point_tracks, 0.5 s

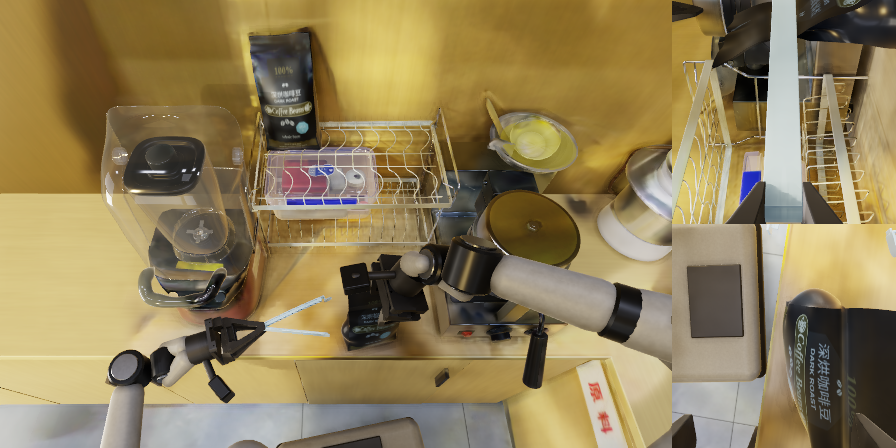R 79 147 704, -35 60 72, -15 -79 59, 59. L -150 205 773, 95 -27 18, -1 54 84, 13. Base. Camera 916, 1 -54 -84
0: (412.9, 271.9, 0.618)
1: (384.9, 327.4, 0.681)
2: (375.3, 286.8, 0.728)
10: (197.8, 348.6, 0.750)
11: (260.9, 331.3, 0.786)
12: (258.3, 325.9, 0.759)
base: (0.000, 0.000, 0.000)

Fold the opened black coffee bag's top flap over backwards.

0: (428.2, 270.1, 0.622)
1: (397.4, 326.3, 0.682)
2: (385.9, 285.8, 0.729)
10: (197.9, 348.5, 0.751)
11: (260.5, 330.3, 0.781)
12: (258.9, 327.0, 0.764)
